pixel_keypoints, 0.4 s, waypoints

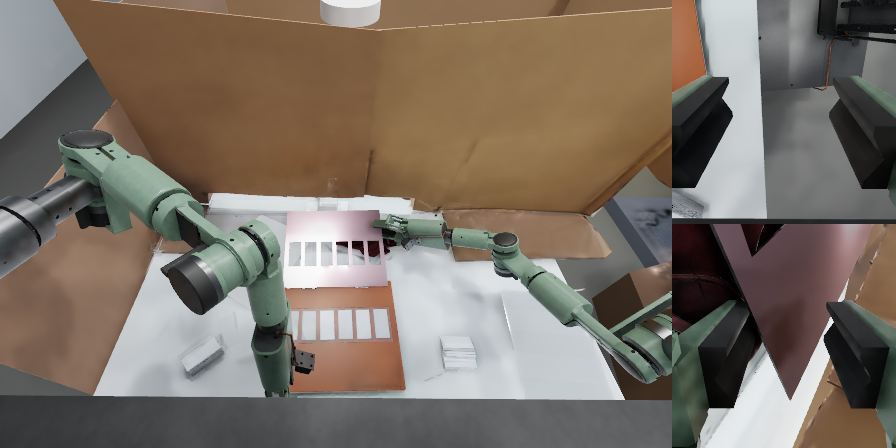R 133 15 948, -80 -8 59, -44 -60 -67, 36. L -88 298 552, 0 83 55, 1 55 -83, 50. Base. Head 0 52. Camera 810, 0 -62 -78

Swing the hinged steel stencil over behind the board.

R583516503549519506541499501 L442694501447792497452726505 B500500502 E500499
